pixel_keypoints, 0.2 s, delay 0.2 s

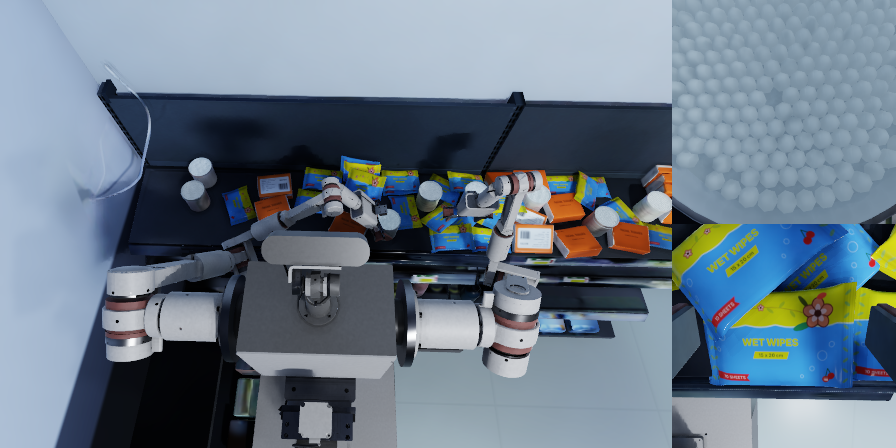R 381 -15 1221, 0 23 97, 100 2 -1, 78. L 163 11 1263, 56 35 75, 7 88 -47, 72. Camera 1171, 0 -47 -88

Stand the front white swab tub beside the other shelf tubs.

R637477500608492500640493500 L522460480546489492535459485
